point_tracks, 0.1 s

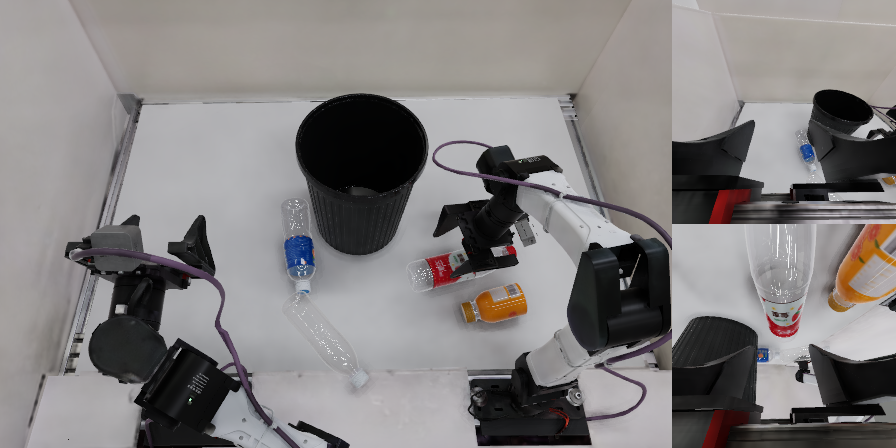R 222 57 937, -23 53 82, 26 84 -47, 89. L -226 -2 634, 2 -94 34, 100 -1 -9, 89. Camera 944, -1 -50 -87
0: (478.9, 220.1, 0.839)
1: (439.8, 229.4, 0.962)
2: (460.4, 278.0, 0.911)
10: (150.3, 313.5, 0.592)
11: (204.7, 221.9, 0.629)
12: (125.1, 222.5, 0.638)

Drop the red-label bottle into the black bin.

0: (478.9, 221.2, 0.838)
1: (439.7, 231.6, 0.961)
2: (460.1, 280.1, 0.908)
10: (150.3, 313.5, 0.592)
11: (204.7, 221.9, 0.629)
12: (125.1, 222.4, 0.638)
